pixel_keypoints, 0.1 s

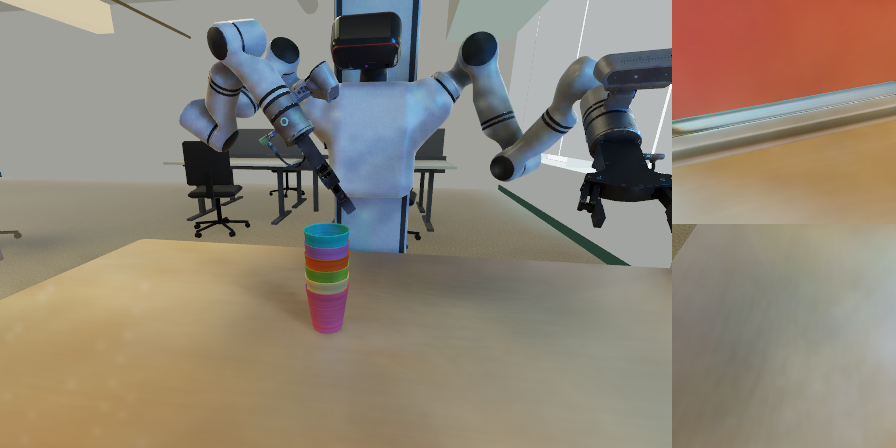R 18 -36 555, 57 82 11, 0 13 -99, 64. L 345 -9 368, -34 74 -59, -91 -9 41, 64. Camera 341, 0 -96 -28

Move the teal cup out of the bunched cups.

R471372503494467515501472519
